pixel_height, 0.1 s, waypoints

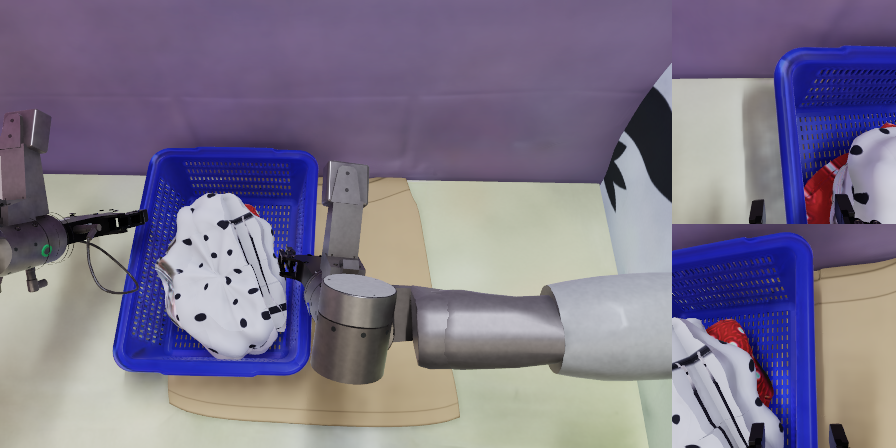R -38 672 257, -22 80 56, 96 28 -2, 44. L -301 678 319, 25 80 54, 96 -27 -5, 48. Camera 831, 0 91 42, 100 0 0

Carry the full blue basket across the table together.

R309259154500500501501 L124218153500500500501
